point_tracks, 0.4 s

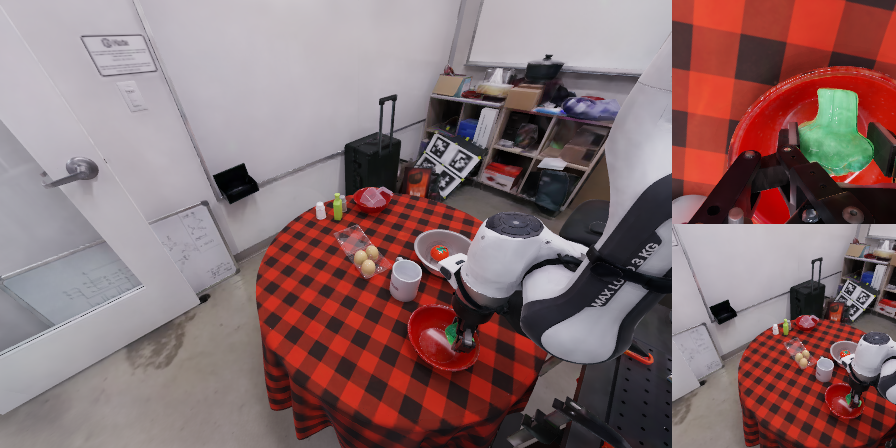R 285 265 581, 5 78 62, -37 59 -71, 54. Camera 642, -5 -78 -63
0: (471.1, 307.0, 0.506)
1: (456.7, 322.2, 0.607)
2: (456.1, 351.1, 0.554)

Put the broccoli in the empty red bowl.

0: (462.8, 314.3, 0.530)
1: (450.1, 335.0, 0.616)
2: (449.4, 347.7, 0.593)
